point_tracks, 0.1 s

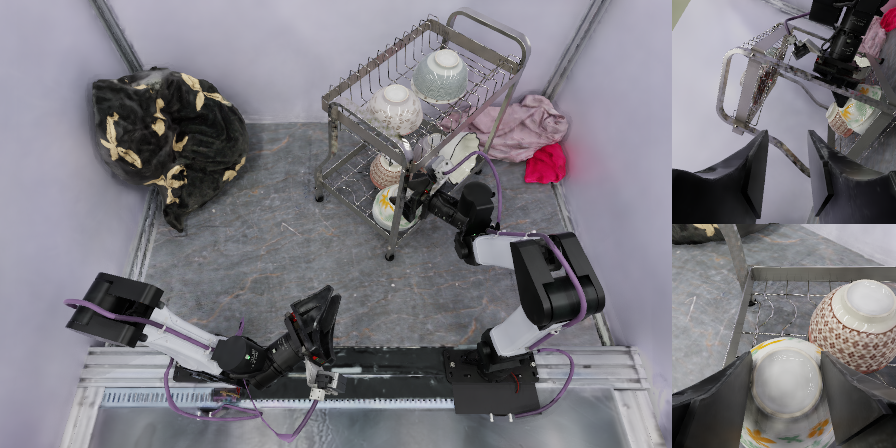R 160 -80 969, -76 -52 40, 65 -65 39, 56. L -8 137 734, 80 -60 -2, 41 53 75, 31. Camera 954, -3 -50 -87
0: (444.3, 216.5, 0.921)
1: (392.4, 201.0, 0.954)
2: (410.6, 181.9, 0.983)
10: (279.9, 336.7, 0.737)
11: (337.4, 303.4, 0.753)
12: (325.9, 292.7, 0.715)

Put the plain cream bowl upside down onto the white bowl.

0: (441.6, 212.1, 0.916)
1: (394.3, 193.8, 0.963)
2: (402.8, 184.7, 0.976)
10: (279.8, 336.6, 0.737)
11: (337.4, 303.3, 0.754)
12: (325.6, 292.5, 0.715)
